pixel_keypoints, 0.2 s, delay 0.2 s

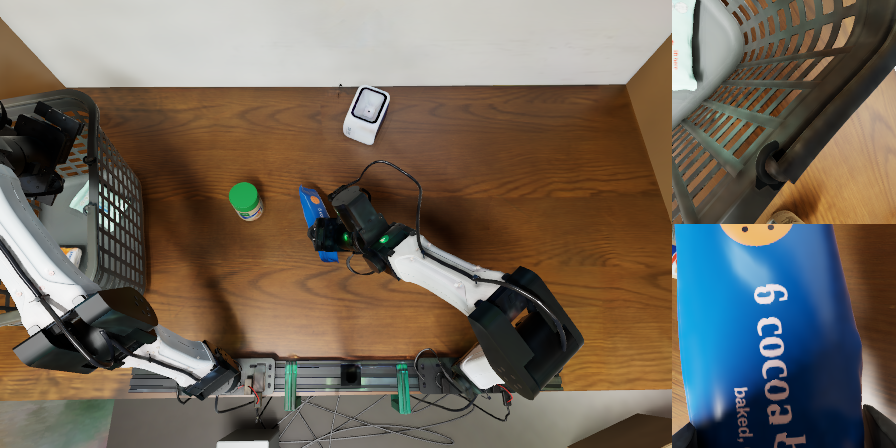R -31 20 831, -57 -4 82, 82 2 57, 56. L -450 -118 631, -9 -23 97, 47 -87 -16, 96. Camera 871, 0 -35 -94

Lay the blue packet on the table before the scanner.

R507517520469512537497510520 L163402545229360549198451528
